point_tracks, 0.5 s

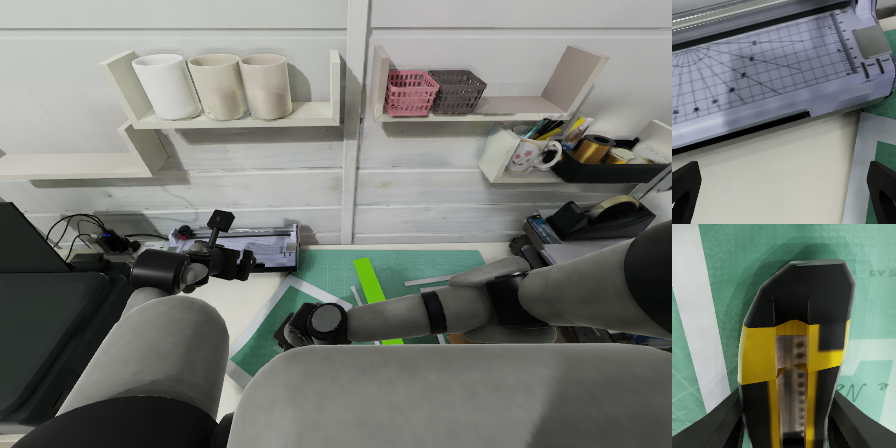R -72 297 599, 1 70 71, -86 -36 37, 41. L -247 85 634, 17 7 98, 97 17 -17, 90. Base. Camera 656, 0 -70 -71
0: (299.5, 330.2, 0.514)
1: (316.0, 358.1, 0.588)
2: (294.9, 343.9, 0.611)
10: (203.6, 262.1, 0.516)
11: (256.6, 262.8, 0.624)
12: (216.6, 254.2, 0.643)
base: (0.000, 0.000, 0.000)

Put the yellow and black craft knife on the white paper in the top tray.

0: (298.0, 330.0, 0.511)
1: (306.9, 353.5, 0.592)
2: (300.0, 348.9, 0.599)
10: (203.7, 262.2, 0.516)
11: (256.6, 262.8, 0.624)
12: (216.8, 254.2, 0.644)
base: (0.000, 0.000, -0.001)
